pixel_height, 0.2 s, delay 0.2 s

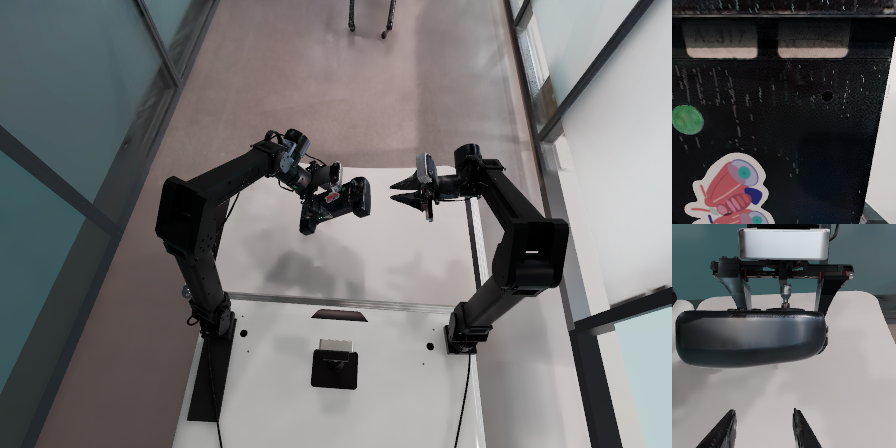R 153 727 472, -96 28 6, 8 4 100, 27. L -9 800 486, 66 75 -9, -8 -5 -100, 79. Camera 920, 1 88 47, 100 -1 0

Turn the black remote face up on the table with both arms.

R399200153494499491499 L326213070496505558459
